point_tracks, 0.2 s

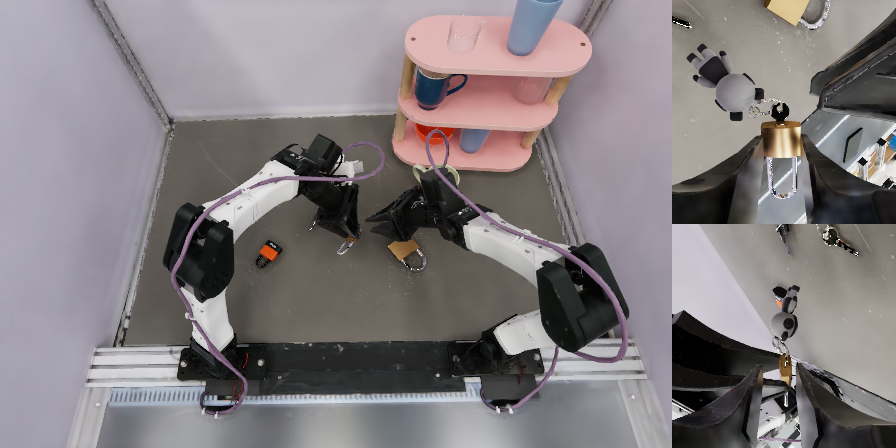R 90 -4 939, -66 -4 75, 42 81 41, 27. L 36 17 935, 63 44 64, 72 -2 -69, 29. Camera 975, -4 -48 -88
0: (417.6, 224.2, 0.849)
1: (371.4, 213.7, 0.930)
2: (379.2, 230.5, 0.949)
10: (317.2, 207.0, 0.858)
11: (360.0, 231.3, 0.918)
12: (343.9, 231.4, 0.952)

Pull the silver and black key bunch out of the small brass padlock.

0: (415.8, 224.2, 0.847)
1: (368.2, 215.0, 0.924)
2: (376.7, 231.8, 0.945)
10: (316.6, 206.1, 0.859)
11: (355.3, 230.5, 0.927)
12: (349.0, 230.5, 0.941)
